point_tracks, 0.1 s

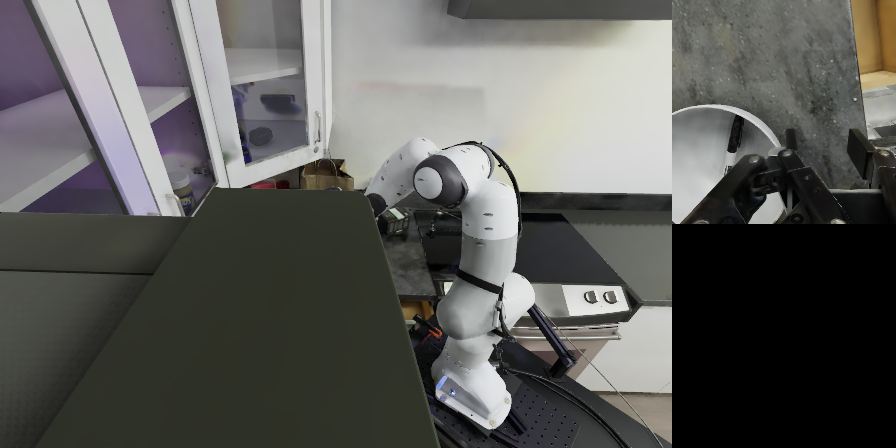R 15 148 1268, 11 72 68, -23 68 -69, 45. Camera 989, 0 -81 -59
0: (336.5, 240.6, 1.187)
1: (341.7, 255.5, 1.291)
2: (337.9, 268.1, 1.246)

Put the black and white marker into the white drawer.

0: (332.7, 232.6, 1.242)
1: (338.0, 248.9, 1.342)
2: (332.7, 260.0, 1.297)
